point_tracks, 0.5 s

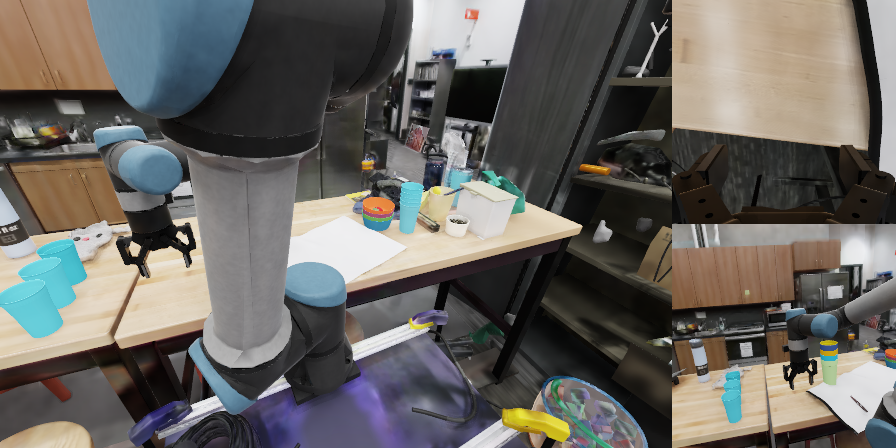R -384 99 626, 2 89 45, 89 -22 40, 72. Camera 520, 0 -88 -48
0: (150.6, 220.1, 0.572)
1: (144.2, 273.4, 0.608)
2: (190.0, 261.8, 0.645)

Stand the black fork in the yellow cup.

0: (247.5, 228.9, 0.622)
1: (238.6, 277.8, 0.657)
2: (272.0, 267.8, 0.691)
